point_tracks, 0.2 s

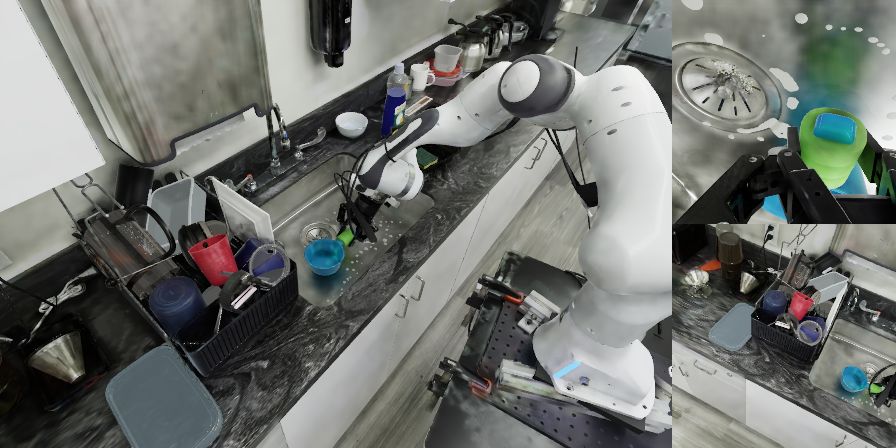R 31 45 1186, -46 78 42, 72 61 -34, 41. Camera 784, 0 -69 -72
0: (364.7, 207.8, 1.135)
1: (338.8, 232.6, 1.196)
2: (353.0, 244.6, 1.175)

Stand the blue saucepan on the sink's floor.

0: (363.3, 209.2, 1.134)
1: (342.8, 238.4, 1.188)
2: (347.7, 242.2, 1.181)
